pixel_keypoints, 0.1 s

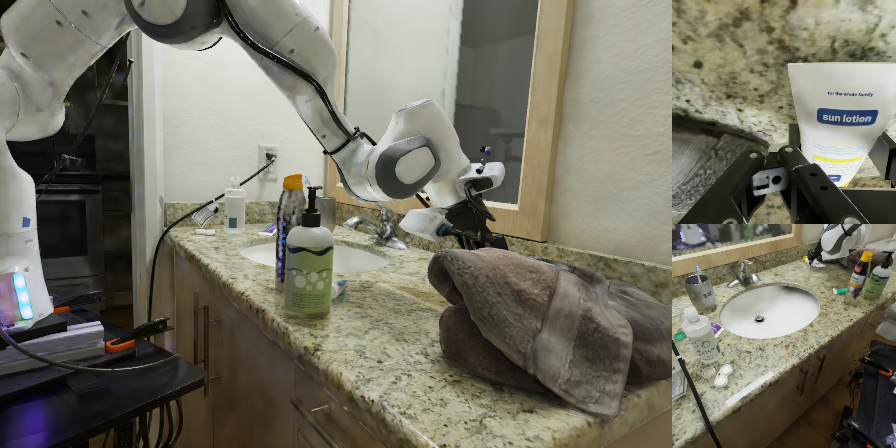R 292 95 794, 48 85 22, -22 -12 97, 52. Camera 220, 4 -99 -14

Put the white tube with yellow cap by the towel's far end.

R638504492671590521661583473
